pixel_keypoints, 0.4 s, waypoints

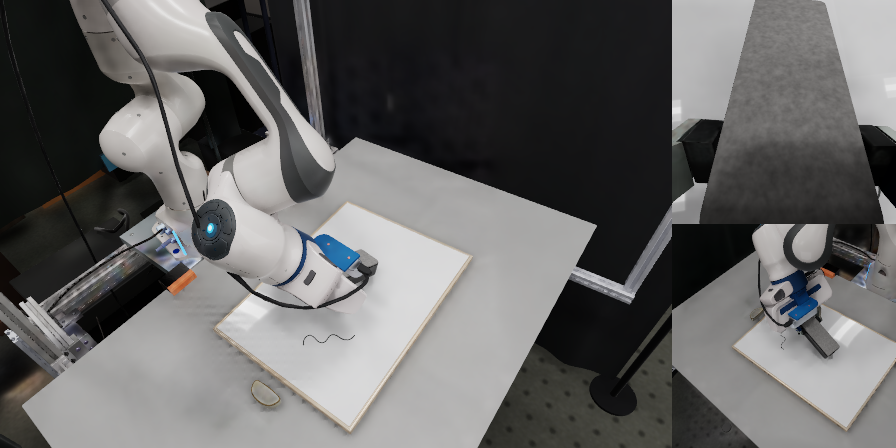R -9 88 750, 48 29 83, 68 47 -56, 49. Camera 667, -9 -71 -70

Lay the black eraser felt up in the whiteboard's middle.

R447601529490590504500602536
